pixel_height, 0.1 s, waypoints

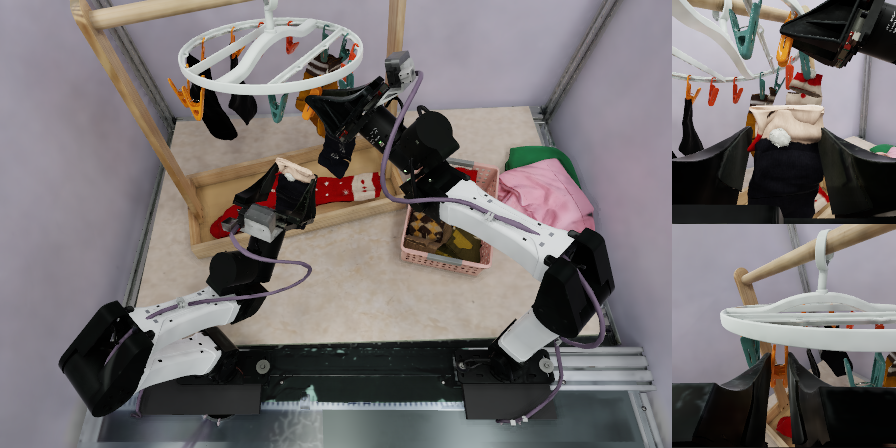R -50 489 510, -73 -42 54, 45 30 84, 18. L -102 604 436, 35 -58 74, 92 6 -38, 70. Camera 955, -4 88 48, 100 4 0

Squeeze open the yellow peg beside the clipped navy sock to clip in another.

R332088468500484501482 L293175352500500500490
